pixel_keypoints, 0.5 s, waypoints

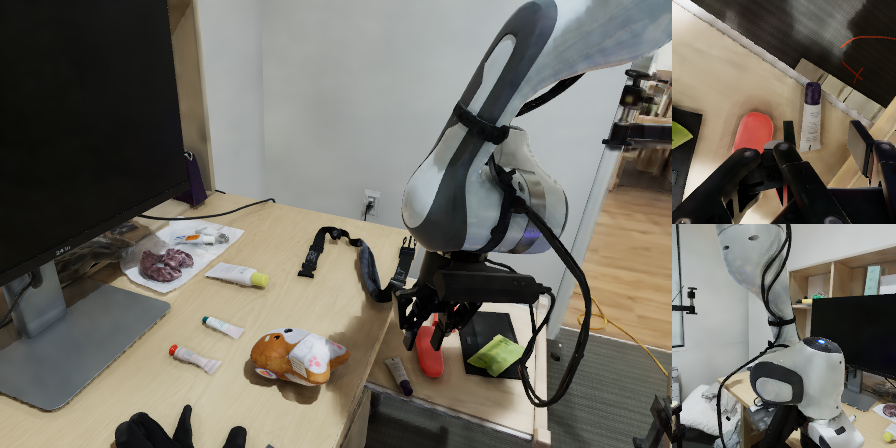R 134 182 720, -19 88 43, -96 -7 -27, 42. Camera 519, 5 -88 -46

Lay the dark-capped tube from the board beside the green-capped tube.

R599610519595703516561703518
